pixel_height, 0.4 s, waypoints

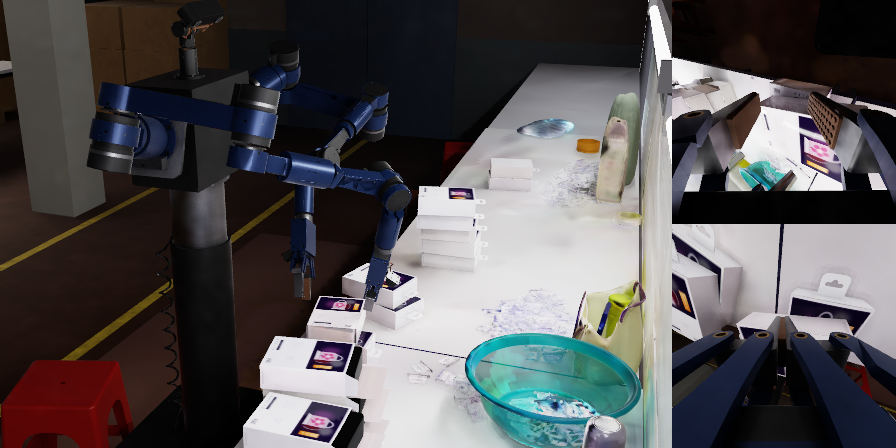R 78 817 1680, -15 93 34, -23 30 -92, 0. L -81 812 1724, 0 83 -56, 26 55 80, 49. Camera 946, 0 34 94, 100 0 0

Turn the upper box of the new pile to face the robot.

R362307131500524503500 L311288146496523499501
